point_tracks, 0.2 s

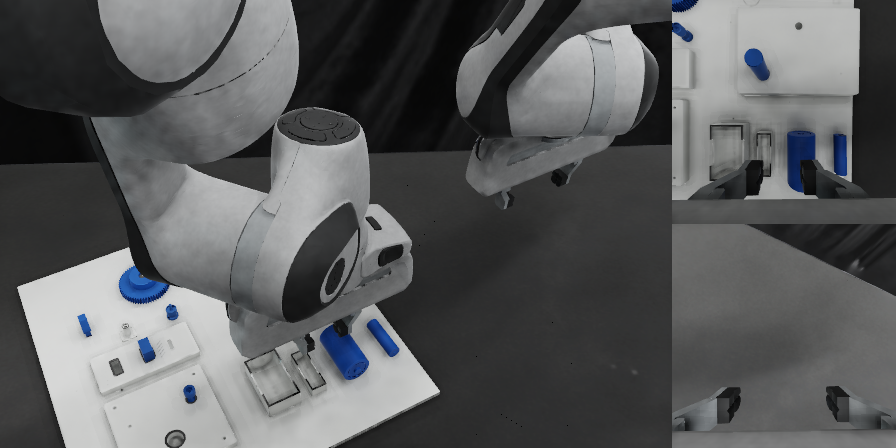R 247 -46 906, 0 71 70, 88 -33 34, 75. L -13 121 795, 0 72 70, 87 -34 35, 32. Camera 706, 0 -71 -70
0: (553.5, 108.3, 0.822)
1: (502.8, 199.7, 0.890)
2: (562.7, 175.5, 0.923)
10: (322.2, 259.1, 0.712)
11: (344.6, 324.4, 0.804)
12: (302.9, 343.3, 0.786)

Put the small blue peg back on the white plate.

0: (553.6, 108.4, 0.822)
1: (502.0, 200.2, 0.890)
2: (563.5, 175.3, 0.923)
10: (268.8, 274.8, 0.699)
11: (293.4, 340.8, 0.790)
12: (256.8, 356.9, 0.775)
